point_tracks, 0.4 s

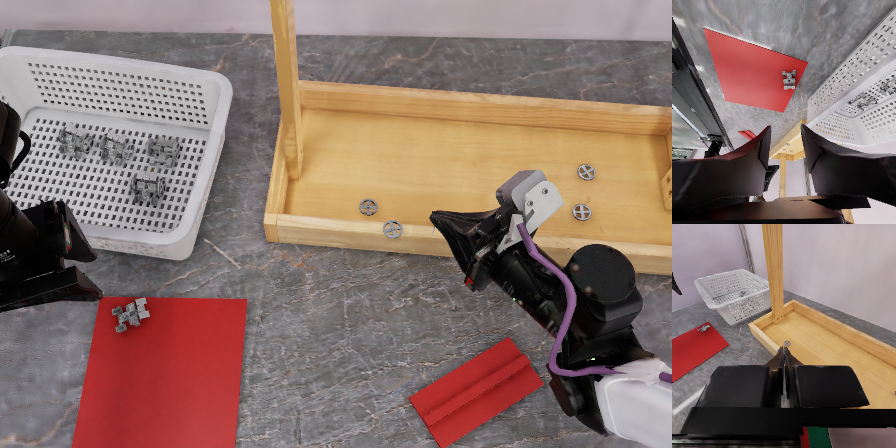R 118 -7 776, -65 -66 37, 76 -58 31, 0. L -272 56 749, 8 51 86, -30 -81 51, 45. Camera 841, 0 -47 -88
0: (523.9, 293.1, 0.732)
1: (436.0, 223.1, 0.773)
2: (449.0, 212.6, 0.779)
10: (32.1, 217.9, 0.646)
11: (79.1, 250.7, 0.765)
12: (86.1, 302.2, 0.732)

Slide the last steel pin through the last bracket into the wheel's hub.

0: (523.9, 292.9, 0.732)
1: (436.1, 222.9, 0.773)
2: (448.8, 212.6, 0.779)
10: (53.4, 246.6, 0.700)
11: (85.9, 270.4, 0.820)
12: (96.6, 319.8, 0.789)
